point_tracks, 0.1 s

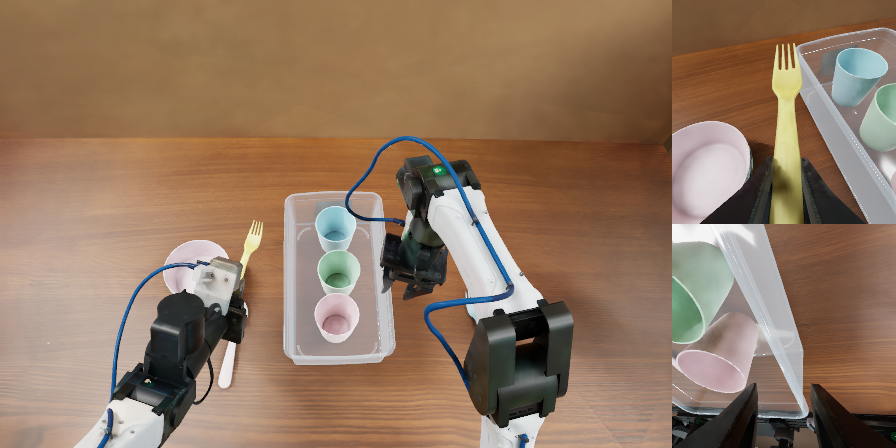R 100 109 854, -24 67 71, 95 32 3, 35. L -164 98 835, 25 -52 82, 96 26 -13, 18. Camera 933, 2 -48 -88
0: (422.4, 243.8, 0.769)
1: (380.7, 284.7, 0.853)
2: (412.3, 295.1, 0.855)
10: (200.6, 335.6, 0.737)
11: (245.8, 287.5, 0.833)
12: (224.0, 281.1, 0.838)

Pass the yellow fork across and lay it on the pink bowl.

0: (462.7, 251.7, 0.778)
1: (426.1, 297.5, 0.861)
2: (458.5, 299.5, 0.865)
10: (168.6, 329.4, 0.763)
11: (208.6, 279.9, 0.860)
12: (197.4, 277.0, 0.861)
